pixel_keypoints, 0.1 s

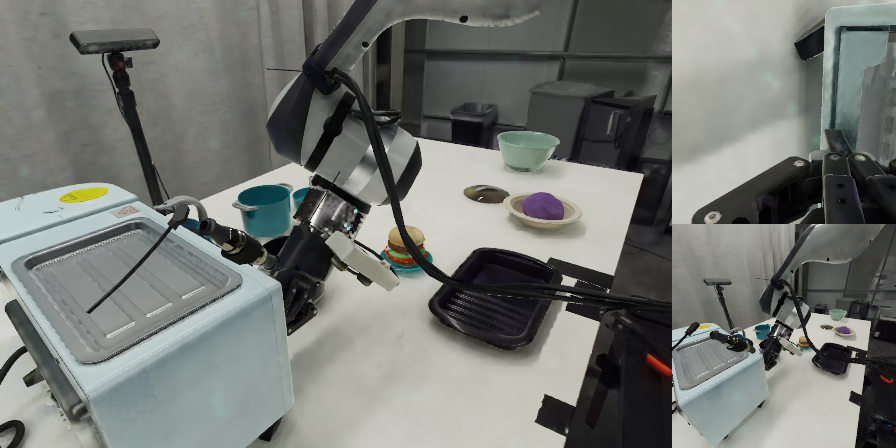R -101 162 532, -47 87 -16, -49 -40 -77, 0. Camera 435, -3 -89 -46

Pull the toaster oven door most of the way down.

R502573443461706442451702440
